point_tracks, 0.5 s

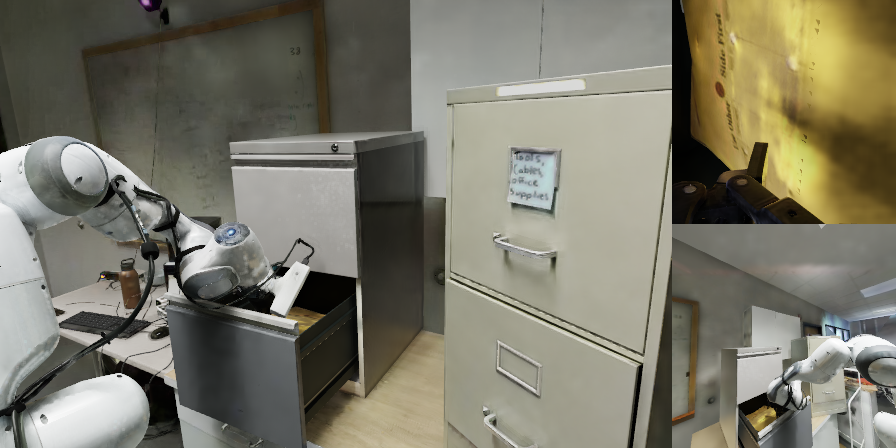R -150 247 1150, 17 67 73, -39 72 -57, 88. Camera 735, -5 -97 -23
0: (263.9, 294.3, 1.062)
1: (286.8, 303.0, 1.180)
2: (267.4, 338.5, 1.119)

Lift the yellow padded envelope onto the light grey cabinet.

0: (253.7, 279.5, 1.059)
1: (286.4, 283.8, 1.171)
2: (269.4, 321.6, 1.120)
